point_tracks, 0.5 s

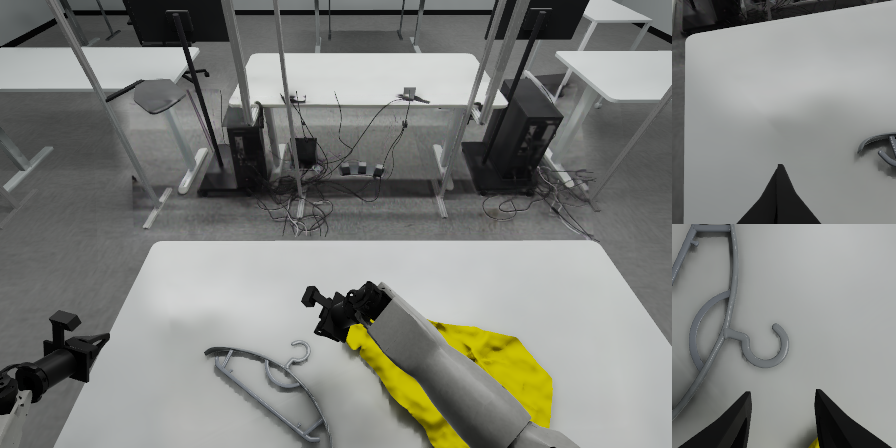R -39 256 845, -57 44 70, 30 -68 67, 39. L -518 257 743, 21 -18 96, 97 18 -17, 0. Base. Camera 940, 0 -68 -73
0: (348.6, 313.0, 0.761)
1: (316.7, 335.2, 0.825)
2: (324.5, 314.6, 0.865)
10: (49.1, 371.3, 0.627)
11: (108.5, 339.9, 0.741)
12: (101.0, 337.7, 0.744)
base: (0.000, 0.000, 0.000)

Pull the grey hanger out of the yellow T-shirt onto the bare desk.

done
